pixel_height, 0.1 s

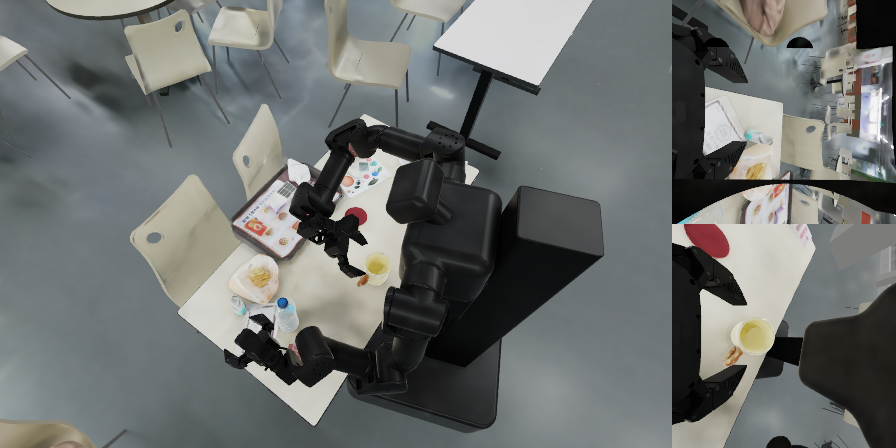R 107 1197 597, 70 71 -7, -10 -1 -100, 108. L -298 1198 352, -67 59 45, 54 -2 84, 108. Camera 1312, 0 85 53, 100 0 0

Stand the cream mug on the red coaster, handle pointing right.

R368261113500500500500
